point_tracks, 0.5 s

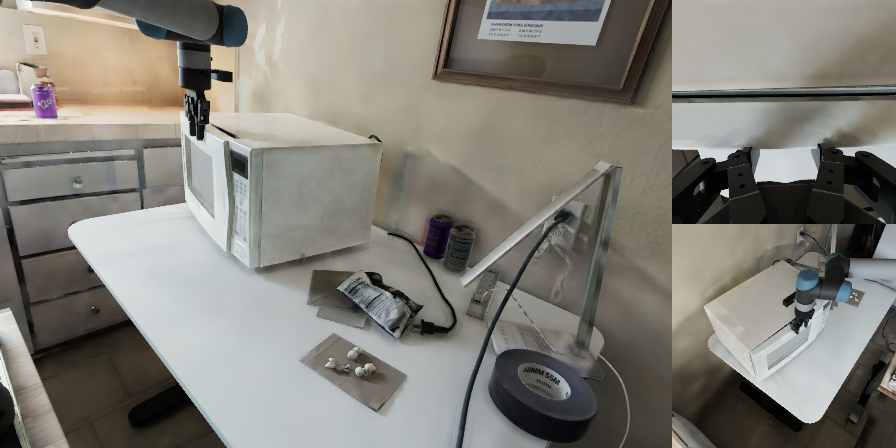R -362 -240 1004, -10 92 38, 59 36 -72, 47. Camera 490, 11 -92 -38
0: (195.7, 83.3, 0.959)
1: (193.2, 129.6, 1.028)
2: (201.5, 134.5, 0.980)

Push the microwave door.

0: (199.5, 84.5, 0.966)
1: (196.8, 130.4, 1.035)
2: (205.2, 135.3, 0.987)
